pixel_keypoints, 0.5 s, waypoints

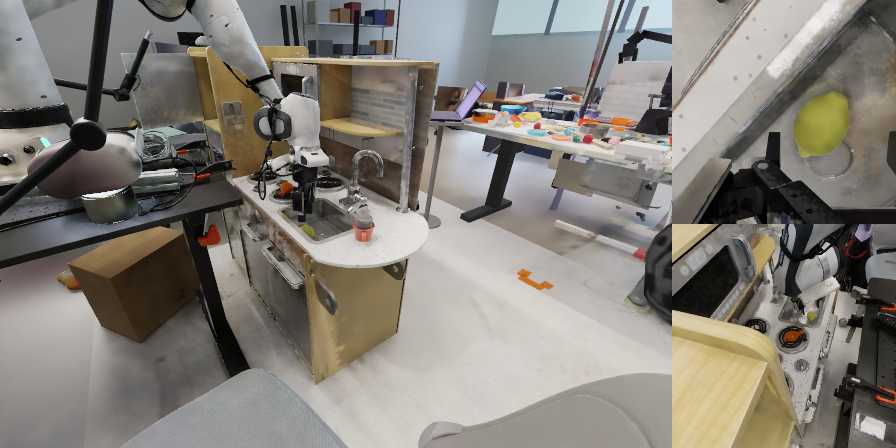R -96 -25 940, -5 91 40, 22 -38 90, 67. Camera 447, 0 -87 -49

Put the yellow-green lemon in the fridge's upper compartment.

R473452525469516518477498525
